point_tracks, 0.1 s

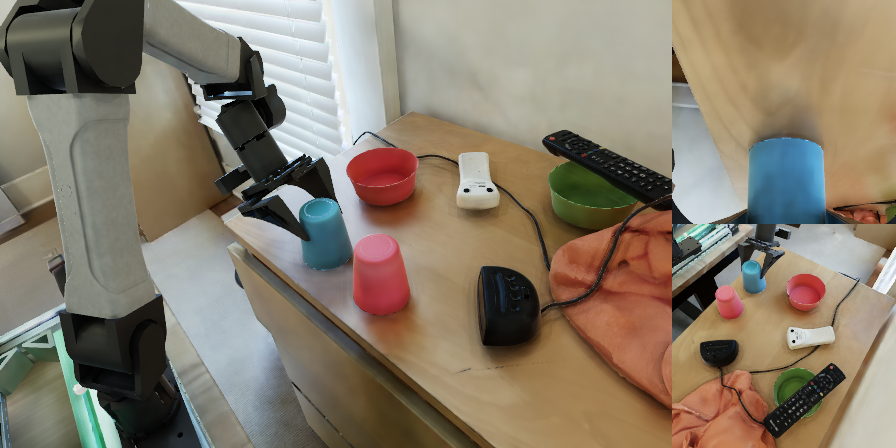R -23 -5 645, 51 83 23, 67 -55 50, 63. Camera 460, -16 -76 -63
0: (273.9, 147.3, 0.617)
1: (299.3, 237.4, 0.625)
2: (339.5, 205.1, 0.666)

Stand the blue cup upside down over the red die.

0: (274.0, 147.3, 0.617)
1: (296.6, 239.6, 0.622)
2: (342.1, 203.0, 0.668)
